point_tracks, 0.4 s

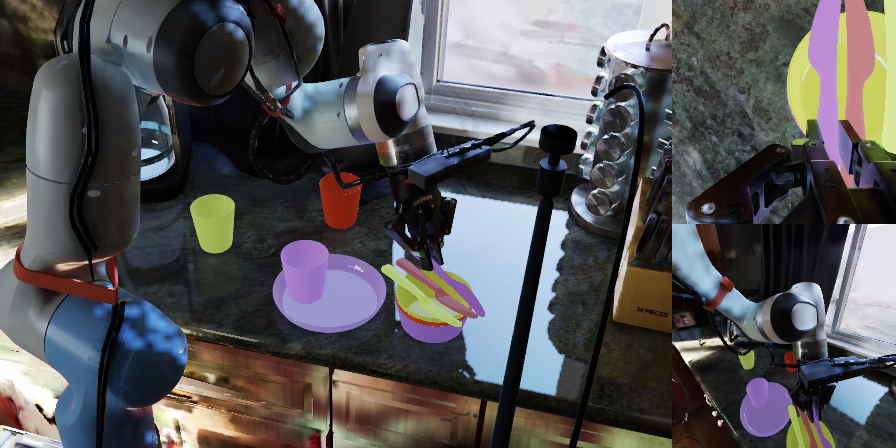R 151 57 1289, 24 93 28, -79 36 -50, 18. Camera 889, 0 -81 -59
0: (415.1, 188.6, 1.255)
1: (440.2, 255.5, 1.299)
2: (422.6, 264.7, 1.280)

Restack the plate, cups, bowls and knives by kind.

0: (417.1, 183.0, 1.252)
1: (445.7, 248.4, 1.299)
2: (420.7, 261.1, 1.274)
